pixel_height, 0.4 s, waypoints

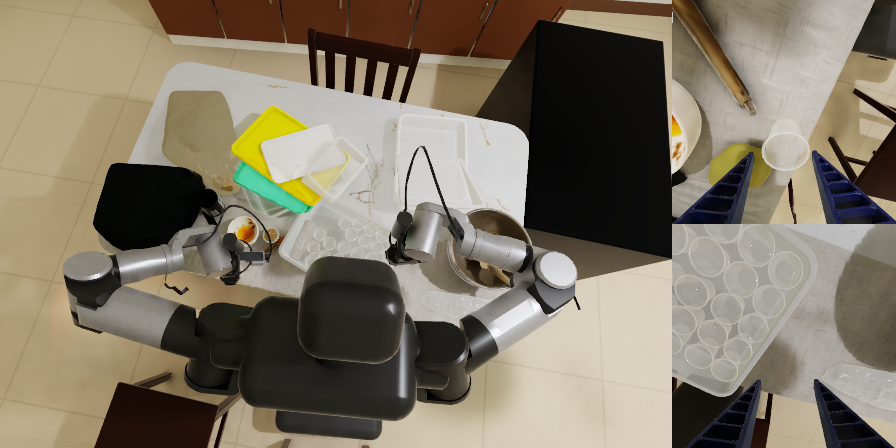R 213 1047 205, 0 100 0, 99 0 10, 48. L -312 1146 202, 0 100 1, 12 1 -99, 53. Camera 1201, 1 95 30, 100 -1 0

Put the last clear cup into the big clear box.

R404263154500500500501 L237271040499499500492
